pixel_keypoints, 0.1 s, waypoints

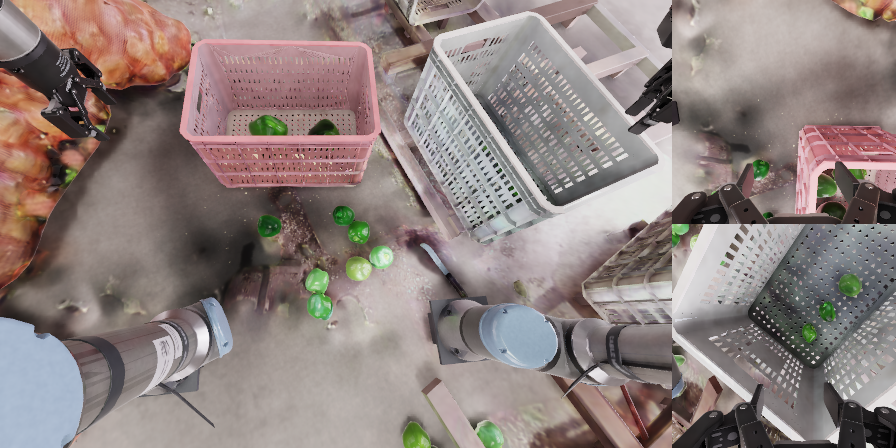R 606 -210 556, -9 52 85, 45 -74 50, 64. L -456 -206 547, 1 31 95, -8 -95 31, 84. Camera 905, 6 -31 -95

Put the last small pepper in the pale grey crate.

done
